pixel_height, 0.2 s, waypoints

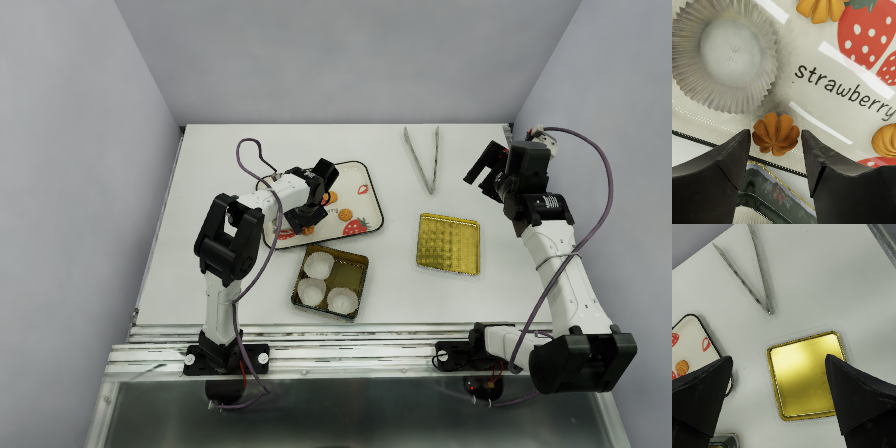R 353 692 519, 17 55 81, 87 30 -39, 83. L -84 912 524, -24 93 29, 79 2 62, 43. Camera 952, 0 86 50, 100 0 0

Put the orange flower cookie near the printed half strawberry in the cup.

R488180261 L297212089506496496486
